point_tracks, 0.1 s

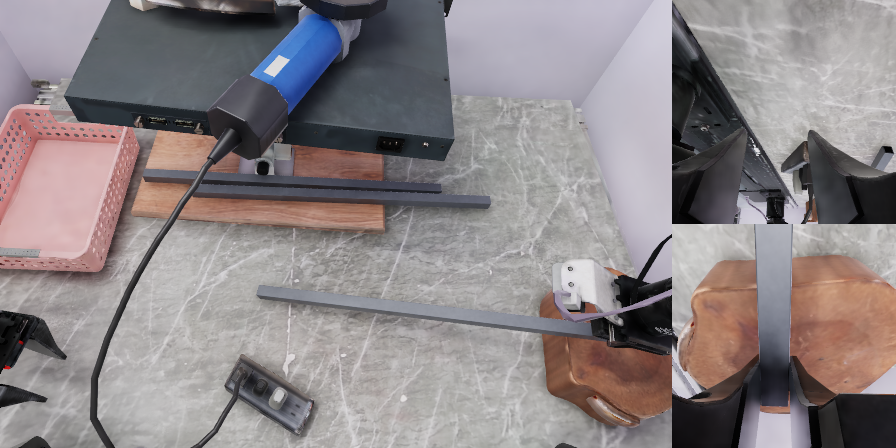R 365 146 608, -28 39 87, 18 -87 45, 18. L -363 185 564, 4 54 84, 17 -83 52, 47. Camera 700, 6 -51 -86
0: (700.1, 313.9, 0.503)
1: (612.8, 348.3, 0.599)
2: (610.2, 320.2, 0.616)
10: (-28.6, 343.2, 0.463)
11: (54.1, 347.6, 0.581)
12: (26.4, 402.6, 0.546)

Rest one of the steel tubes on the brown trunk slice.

0: (688.5, 321.2, 0.523)
1: (610.0, 355.9, 0.618)
2: (607.0, 341.4, 0.628)
10: (-28.6, 343.3, 0.463)
11: (54.2, 347.5, 0.581)
12: (26.2, 402.9, 0.546)
